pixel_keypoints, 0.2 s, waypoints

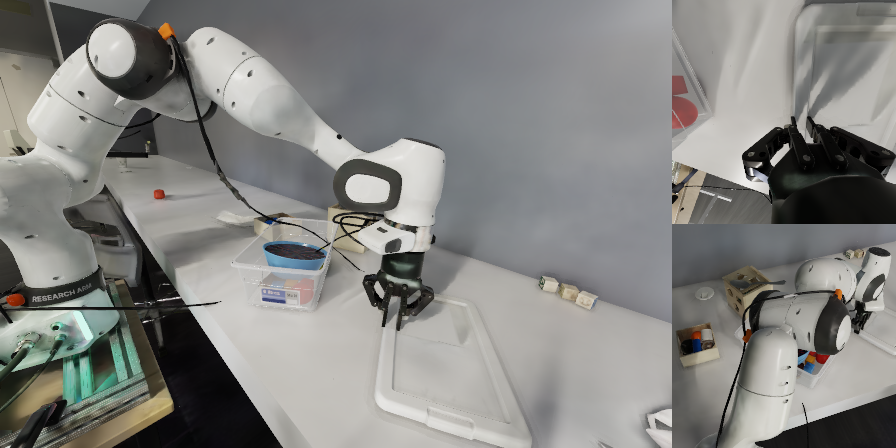R 112 196 518, -8 95 31, 96 16 -23, 24. Camera 370, 5 -95 -32

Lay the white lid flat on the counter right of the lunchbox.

R563567496542641501571651494
